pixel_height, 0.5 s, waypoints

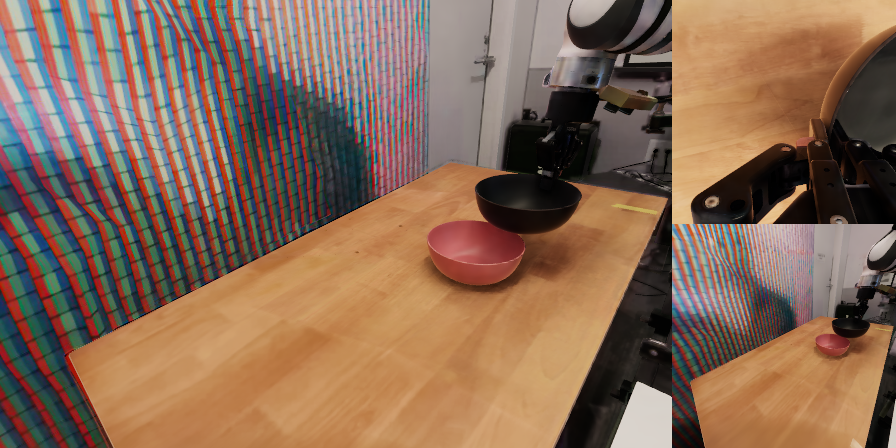R 388 267 671, -16 98 -10, -80 -19 -57, 4. Camera 408, -3 43 90, 100 7 0

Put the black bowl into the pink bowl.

R517186146498499501496
